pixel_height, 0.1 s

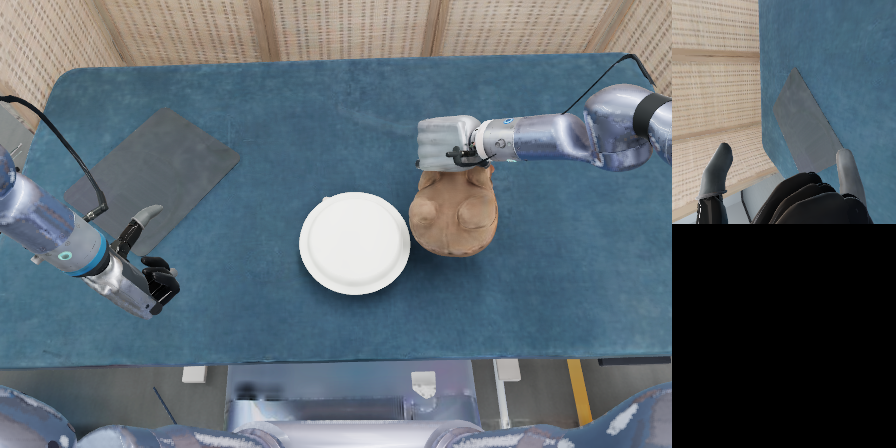R 193 680 459, 40 90 17, -89 34 30, 81, tips -7 80 135, -16 150 148, -23 84 87, -35 87 69, -52 89 61. L -260 628 284, -7 51 85, 4 86 -51, 95, tips 34 74 136, 42 159 140, 41 86 80, 48 89 59, 62 90 47. Camera 844, -2 89 45, 100 2 0

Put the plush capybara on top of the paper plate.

R433160179501501500456t500500500i500499500l500500500 L166245216500500500505t500500500i500500500l500500500
